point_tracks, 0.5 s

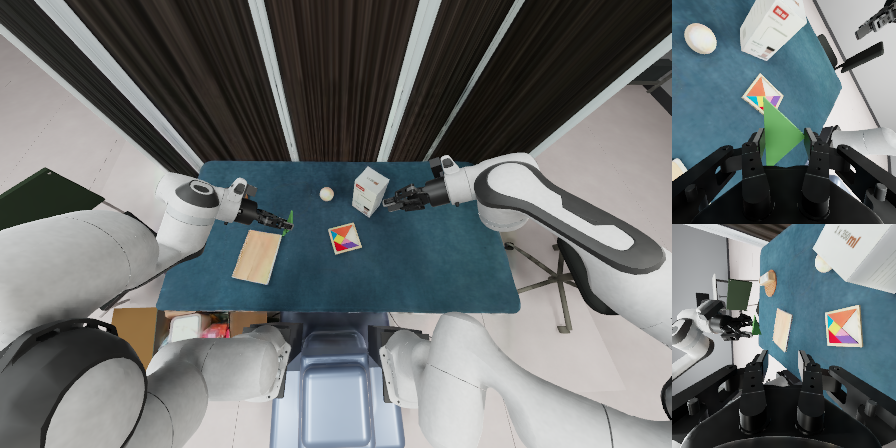R 168 -58 647, -84 22 49, 54 29 79, 36. L -167 0 703, 78 28 56, 51 24 -83, 45. Camera 879, 0 -40 -92
0: (433.5, 193.3, 0.588)
1: (388.1, 201.4, 0.624)
2: (394.3, 208.1, 0.669)
10: (248.9, 212.5, 0.636)
11: (288.6, 226.4, 0.677)
12: (282.4, 221.7, 0.730)

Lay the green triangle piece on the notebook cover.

0: (447.1, 201.1, 0.574)
1: (403.9, 215.2, 0.646)
2: (415.0, 219.3, 0.677)
10: (243.0, 221.6, 0.643)
11: (275.1, 236.4, 0.725)
12: (271.7, 233.6, 0.741)
